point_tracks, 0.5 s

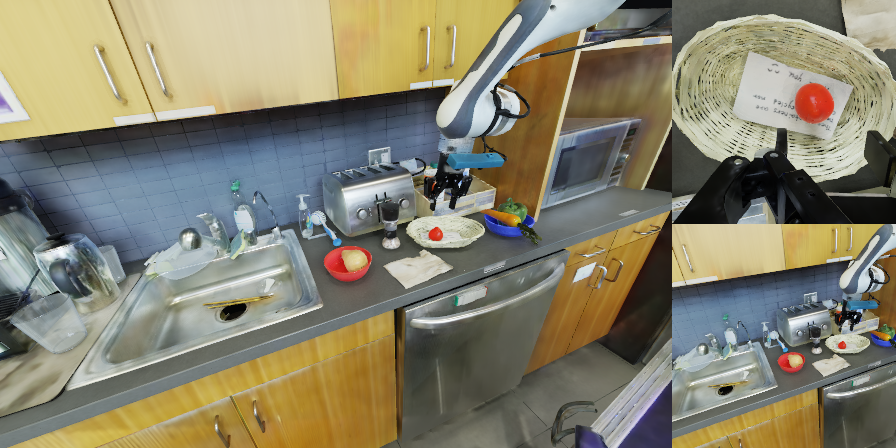R 330 -53 766, 0 89 46, -99 7 -13, 60. Camera 451, -12 -90 -43
0: (450.4, 168.9, 0.712)
1: (454.0, 206.4, 0.772)
2: (430.1, 207.8, 0.761)

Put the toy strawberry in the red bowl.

0: (449.0, 180.4, 0.724)
1: (452.9, 217.6, 0.779)
2: (427.3, 216.6, 0.781)
